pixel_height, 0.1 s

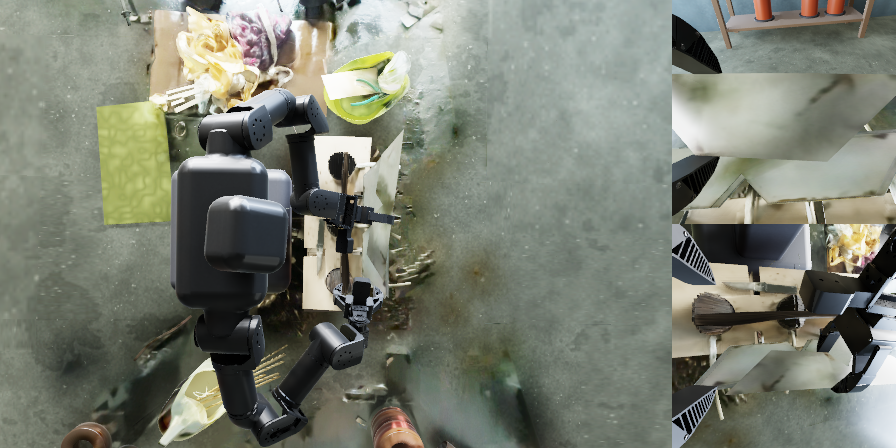R 108 1757 -173, 3 90 44, 100 0 -8, 94. L 197 1856 30, 69 72 -11, -71 70 11, 79. Camera 1996, 2 100 1, 100 -2 0

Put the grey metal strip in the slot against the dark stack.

R358283243498502500489 L382220145497501485487
